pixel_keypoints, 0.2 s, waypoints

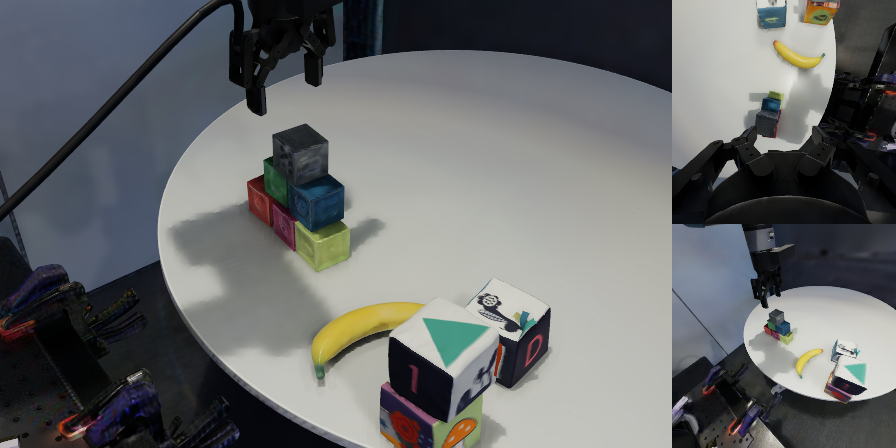R -58 -154 945, 1 78 62, -67 46 -58, 85. Camera 719, 0 -79 -62

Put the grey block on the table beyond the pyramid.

R462202582498316568431353584
